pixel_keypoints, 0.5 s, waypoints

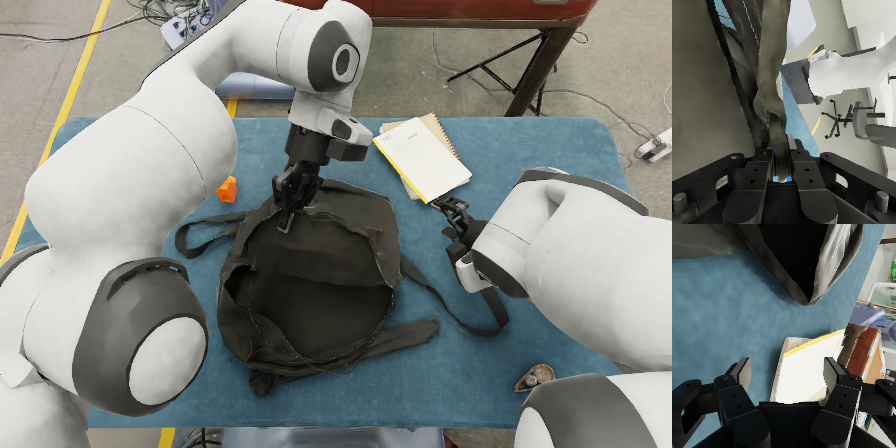R 223 -12 849, -37 -35 86, -42 -77 -49, 65. L -80 -7 684, -31 91 28, -43 14 -89, 8. Camera 861, -1 -39 -92

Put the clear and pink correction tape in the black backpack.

R666560413630551428605520428 L473391500449495505456492495
